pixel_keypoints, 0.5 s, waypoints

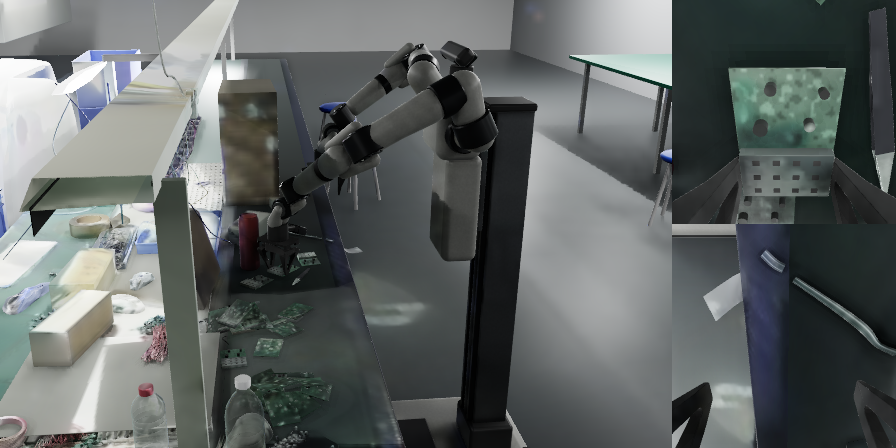R -38 -101 2277, 1 95 32, -99 5 -10, 89. L -160 125 2016, 0 94 34, 83 19 -53, 54. Camera 828, 0 -94 -34

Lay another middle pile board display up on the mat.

R487397500505451500471454500 L443509502458575499431563505
